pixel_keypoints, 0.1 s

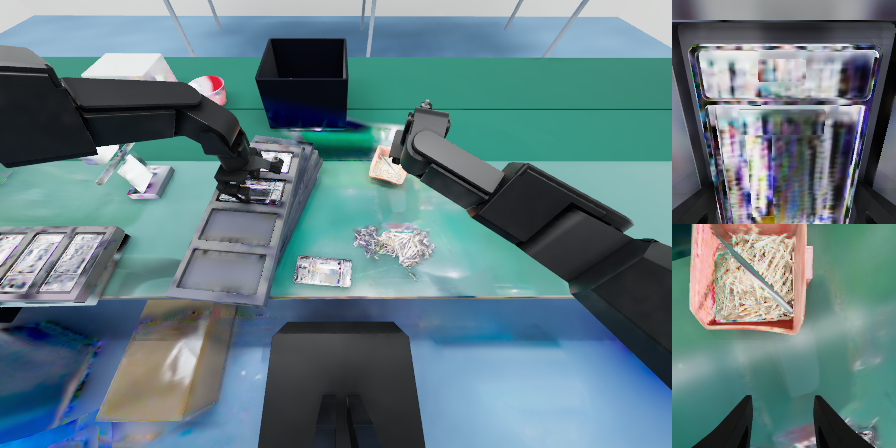R 188 -163 561, 11 11 99, 95 26 -14, 34. L -220 -91 540, 0 50 87, -9 86 -50, 77. Base. Camera 573, 0 -49 -87

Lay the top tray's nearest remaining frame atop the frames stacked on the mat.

R582376500558406501581412499 L395392501411466507420428495 B500500500
